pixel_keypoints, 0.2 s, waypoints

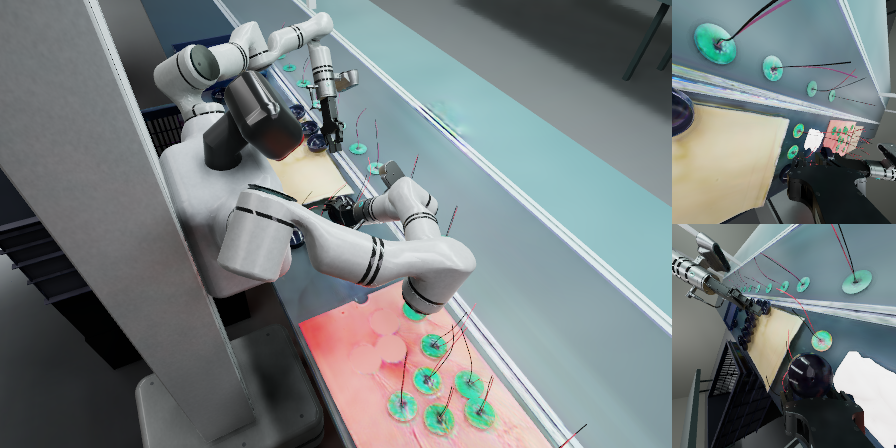R -1 -16 1060, -46 7 88, 61 75 25, 62. L -3 -216 1182, 16 98 10, 54 0 -84, 25. Camera 869, 0 -68 -73

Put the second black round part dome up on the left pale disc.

R514473512486478519504510503 L493313517500378538491376541
